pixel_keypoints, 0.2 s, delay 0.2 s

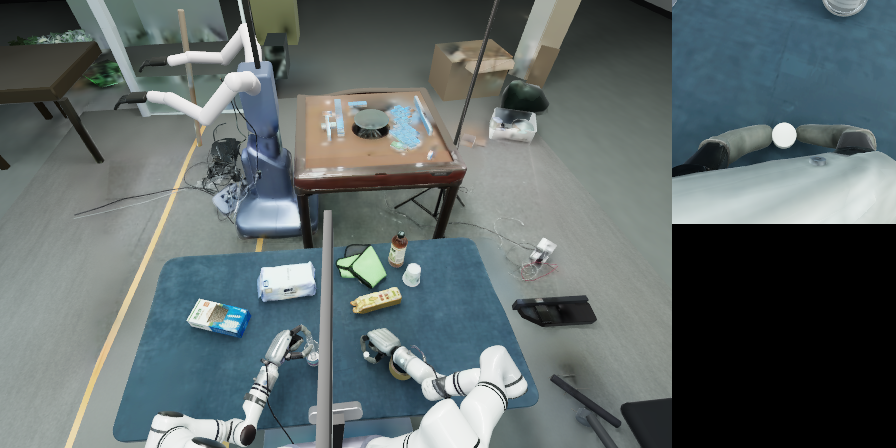R 109 470 1197, -57 71 42, -41 -68 61, 18, tips -2 102 117, -12 123 141, -19 82 91, -37 86 78, -52 84 64. L -83 389 1097, 95 1 30, -20 -74 65, 19, tips -30 95 114, -26 113 152, -7 82 92, 3 93 75, 22 92 73. Camera 1246, -2 -66 -75

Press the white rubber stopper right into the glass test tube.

R552662486532695490529686483t500500500i500500500 L439681500474671495476680506t500500500i500500500
